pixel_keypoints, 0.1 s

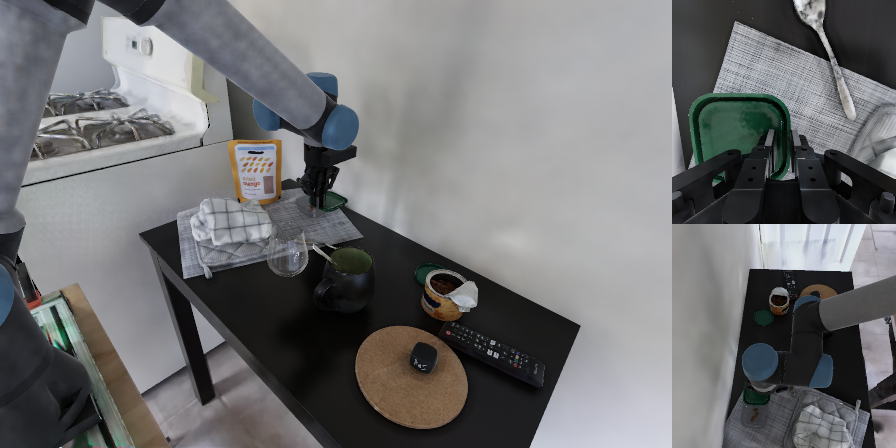R -46 -63 884, -5 84 54, -69 37 -63, 13. Camera 515, 5 -84 -54

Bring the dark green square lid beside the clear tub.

R472396531475457523469461534
